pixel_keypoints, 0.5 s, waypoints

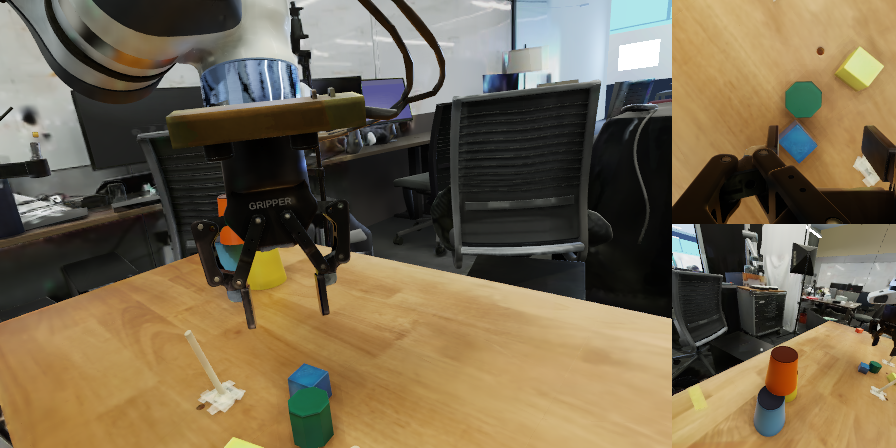R -45 82 370, 15 99 5, -97 16 -16, 64. Camera 291, -12 -96 -27

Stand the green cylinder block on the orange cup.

R440444517502620505418645507
